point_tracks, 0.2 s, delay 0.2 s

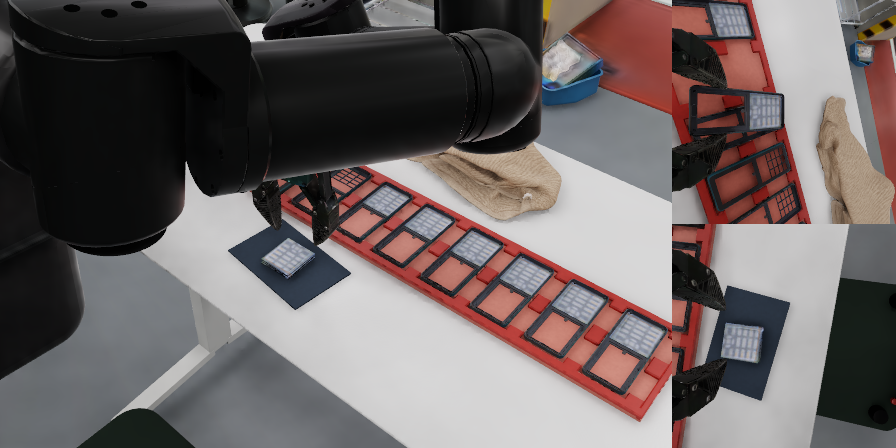R -52 14 1049, 2 74 68, -85 -34 40, 59. L -169 -156 1227, 49 34 80, 55 60 -58, 54. Camera 763, 0 -74 -67
0: (293.2, 165.0, 0.968)
1: (322.6, 244.9, 1.033)
2: (274.2, 224.6, 1.065)
10: (180.2, 89.5, 1.130)
11: (240.4, 138.0, 1.205)
12: (218.7, 113.7, 1.248)

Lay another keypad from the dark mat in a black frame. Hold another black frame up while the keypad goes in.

0: (285.7, 176.3, 0.978)
1: (312.9, 257.5, 1.039)
2: (268.2, 233.0, 1.076)
10: (166.4, 99.6, 1.150)
11: (226.2, 136.5, 1.235)
12: (204.5, 119.8, 1.267)
